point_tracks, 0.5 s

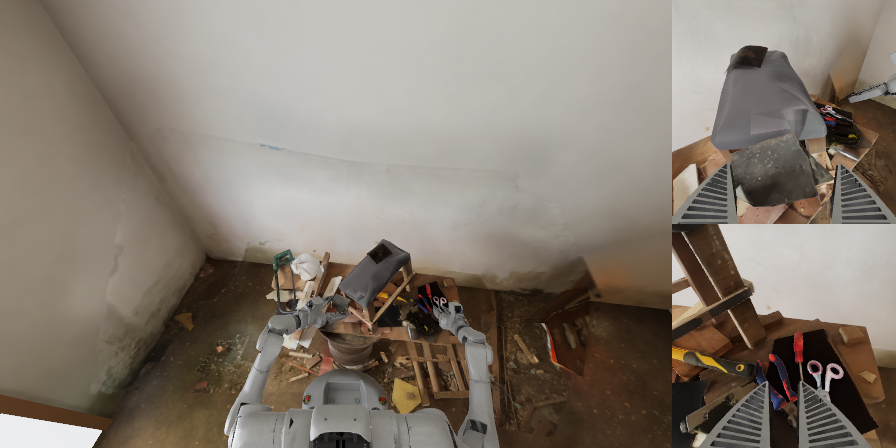R 518 427 1353, -5 -9 100, 100 -2 4, 28. L 14 378 1230, 71 -3 70, 61 53 -59, 102. Camera 1460, -4 -68 -73
0: (449.4, 318.7, 1.234)
1: (433.7, 308.5, 1.352)
2: (442.9, 308.2, 1.354)
10: (319.5, 313.1, 1.146)
11: (347.5, 315.7, 1.194)
12: (331.2, 296.9, 1.266)

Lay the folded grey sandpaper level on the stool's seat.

0: (449.4, 318.7, 1.234)
1: (433.6, 308.5, 1.352)
2: (443.0, 308.1, 1.354)
10: (334.6, 290.6, 1.138)
11: (361.4, 294.5, 1.190)
12: (344.8, 277.4, 1.259)
